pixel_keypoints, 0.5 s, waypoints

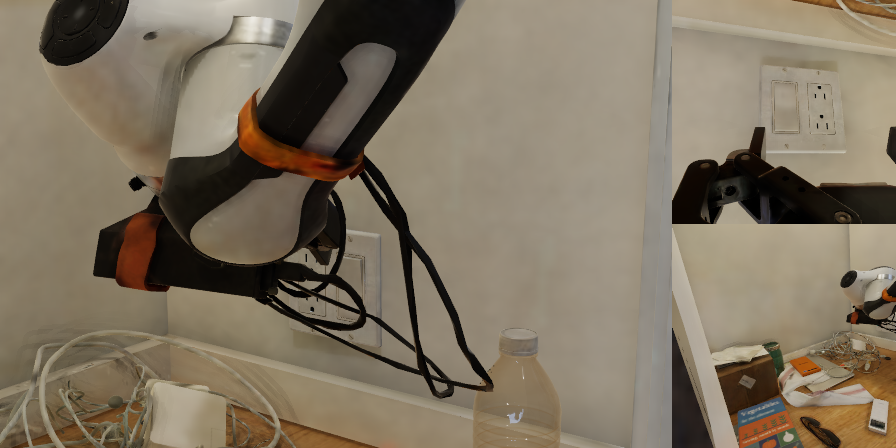R -50 23 949, 30 43 85, -93 -8 37, 88. Camera 428, 0 -98 -21

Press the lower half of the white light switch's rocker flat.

done
